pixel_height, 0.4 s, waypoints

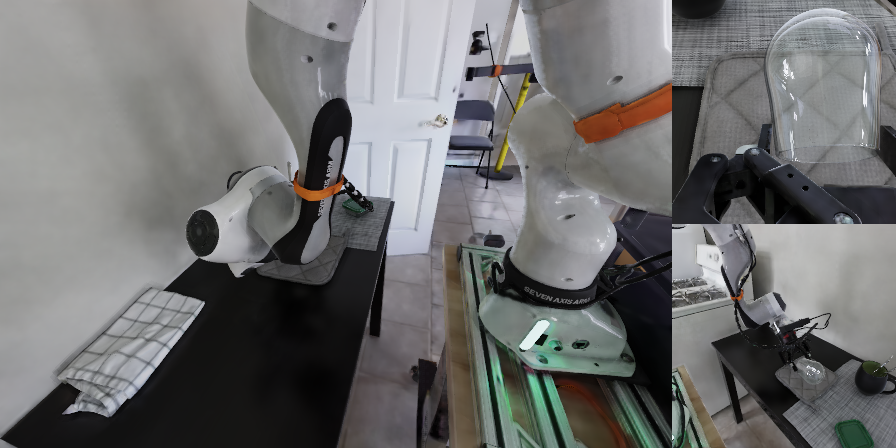R -113 432 573, 27 63 73, 94 0 -34, 74. Camera 479, -2 54 84, 100 4 0

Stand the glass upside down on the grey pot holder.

R300248045489500504510
